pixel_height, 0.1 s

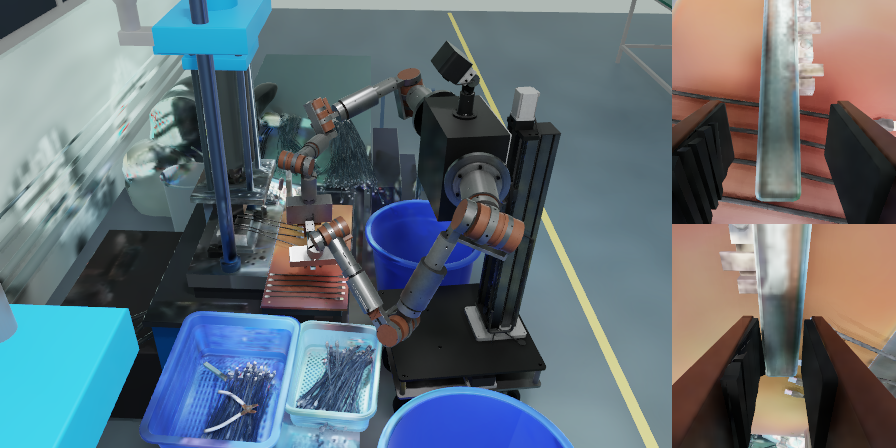R -89 1123 1597, -3 98 21, -99 -1 -12, 17. L -72 1133 1442, -8 77 64, 99 1 11, 40. Camera 1219, 0 56 83, 100 0 0

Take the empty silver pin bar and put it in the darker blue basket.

R309231097500501500483 L313263083500500500460
